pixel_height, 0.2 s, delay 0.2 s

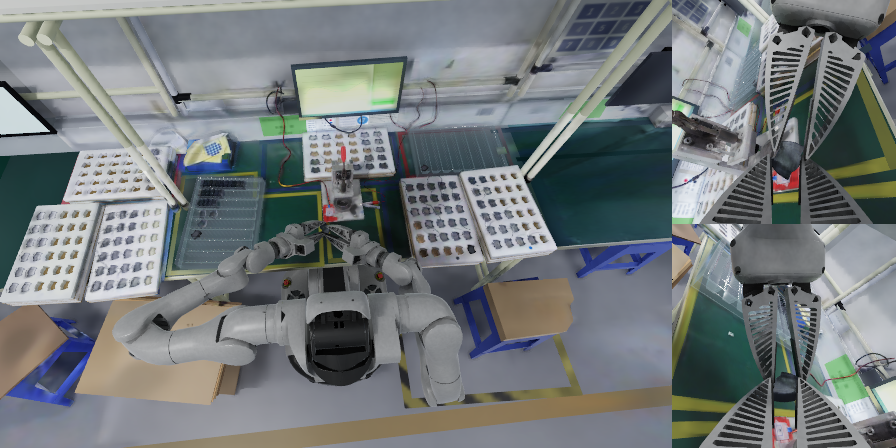R -35 1134 558, -73 34 59, 15 -76 63, 25. L -62 1140 574, 60 54 59, 5 71 -70, 31. Camera 1290, -1 89 46, 100 1 0

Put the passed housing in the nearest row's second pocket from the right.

R329231157501500500494 L322228149500500500512
